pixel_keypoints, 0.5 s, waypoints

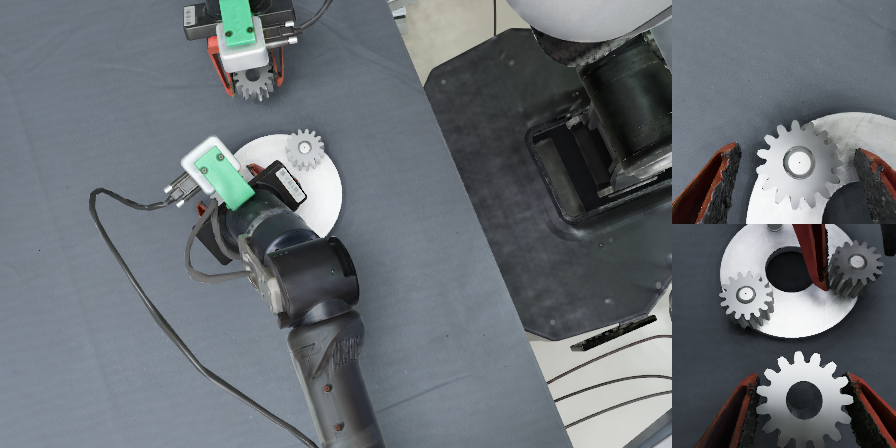R -87 -156 791, 12 74 66, -98 19 -3, 42. L -113 -35 808, -41 -35 84, 76 -64 10, 58. Camera 823, 0 -17 -99

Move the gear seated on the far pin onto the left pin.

R393126500439273500397285500 L432510510410430506378470510
